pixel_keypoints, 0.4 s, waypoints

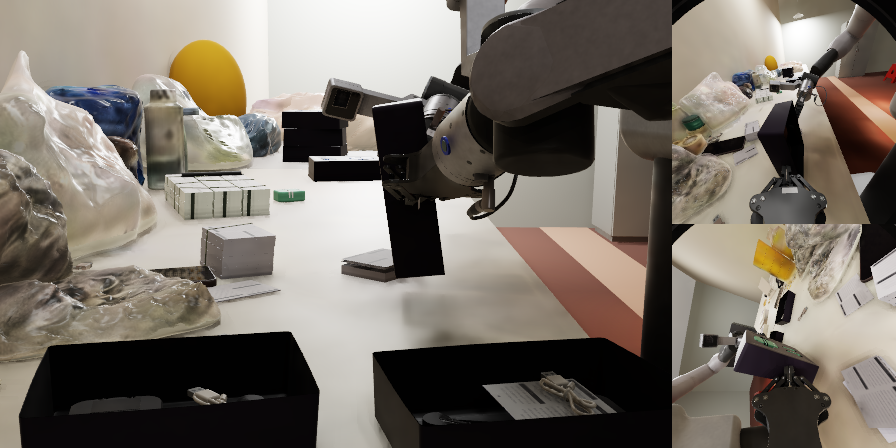R 77 -46 873, -27 45 -85, -26 82 51, 0. L 73 -28 737, -18 21 96, 98 9 17, 0. Camera 228, 0 -98 -18

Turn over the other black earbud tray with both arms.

R605376456582434456582459457 L637382460604462463583468461
